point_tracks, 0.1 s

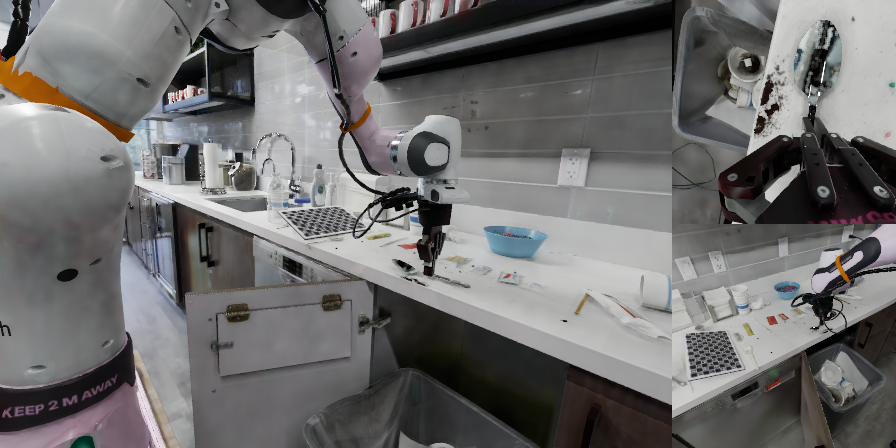R 221 109 779, -3 98 21, 58 -15 80, 7. Camera 280, 3 -98 -21
0: (433.6, 220.5, 0.754)
1: (427.0, 271.6, 0.769)
2: (431.1, 268.6, 0.790)

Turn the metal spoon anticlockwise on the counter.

0: (433.4, 221.4, 0.753)
1: (424.0, 274.2, 0.756)
2: (432.5, 267.9, 0.801)
